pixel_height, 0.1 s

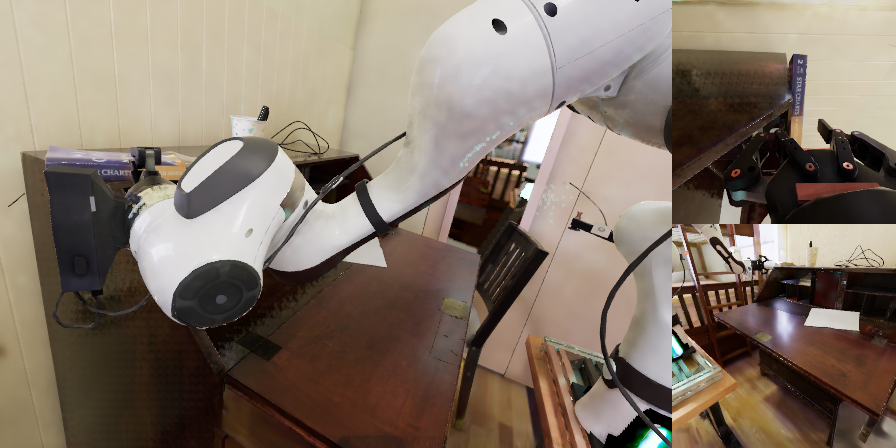R -284 151 493, -63 0 78, -1 -100 -1, 57. Camera 417, 5 33 94, 99 -15 0

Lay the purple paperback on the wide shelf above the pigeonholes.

R161179268499498501499
